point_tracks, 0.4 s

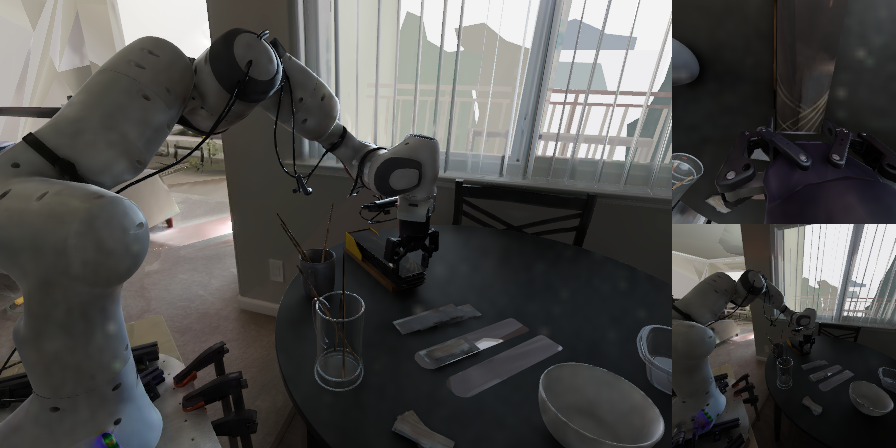R 189 121 999, -1 92 39, 89 -17 42, 89. Camera 562, 1 -92 -39
0: (414.0, 228.5, 0.952)
1: (392.1, 276.0, 0.976)
2: (426.5, 266.8, 1.022)

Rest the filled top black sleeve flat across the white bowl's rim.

0: (414.4, 228.8, 0.954)
1: (392.8, 276.3, 0.979)
2: (427.1, 266.8, 1.024)
